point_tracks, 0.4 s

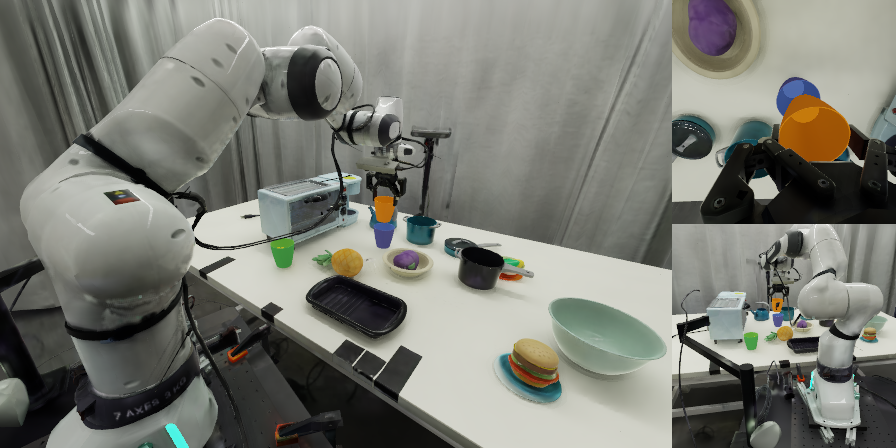R 176 -78 987, 5 87 49, -80 -26 54, 77. Camera 468, 0 -93 -37
0: (386.3, 170.1, 0.928)
1: (397.5, 205.3, 0.961)
2: (373.2, 199.5, 1.013)

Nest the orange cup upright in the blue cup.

0: (386.5, 170.5, 0.931)
1: (393.3, 204.7, 0.969)
2: (379.2, 201.7, 1.002)
